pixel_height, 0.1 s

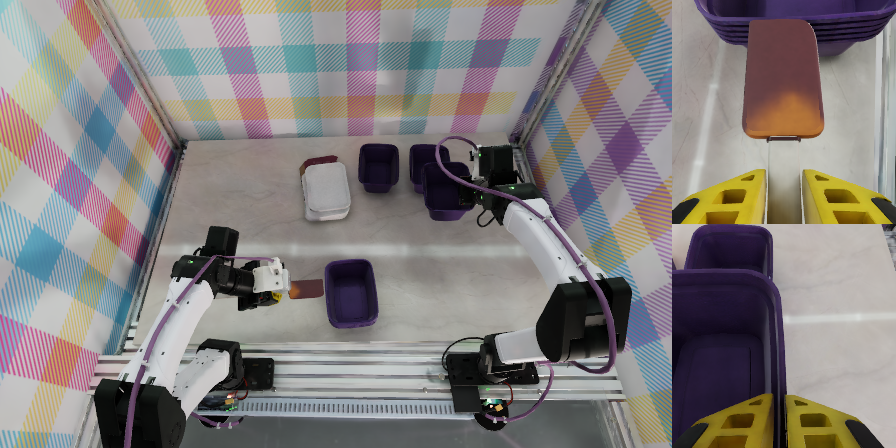R 308 750 555, 6 74 67, 100 -5 -4, 6. L -167 817 319, 58 81 14, 10 10 -99, 16. Camera 947, -3 85 52, 100 4 0

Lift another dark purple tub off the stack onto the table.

R483160208511489505494 L276288137504495494484
